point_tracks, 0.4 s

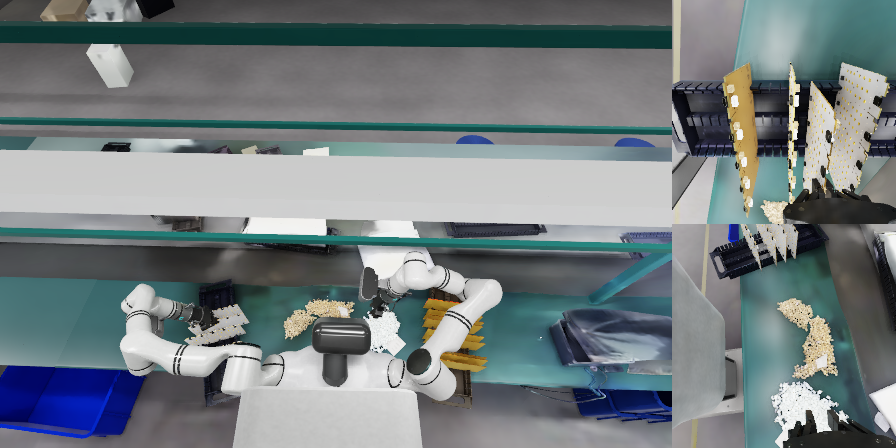R 124 282 1098, -24 53 81, 12 -81 57, 22. L -450 361 1230, 44 41 80, -27 -79 56, 7. Camera 1355, -1 -57 -82
0: (386.4, 295.9, 1.001)
1: (372.9, 314.7, 1.087)
2: (373.7, 302.6, 1.110)
10: (190.1, 314.6, 1.134)
11: (215.3, 317.5, 1.237)
12: (215.7, 324.2, 1.222)

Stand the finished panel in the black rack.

0: (386.5, 296.0, 1.001)
1: (372.9, 314.7, 1.086)
2: (373.7, 302.6, 1.110)
10: (190.7, 314.6, 1.136)
11: (215.8, 318.2, 1.237)
12: (216.2, 323.3, 1.226)
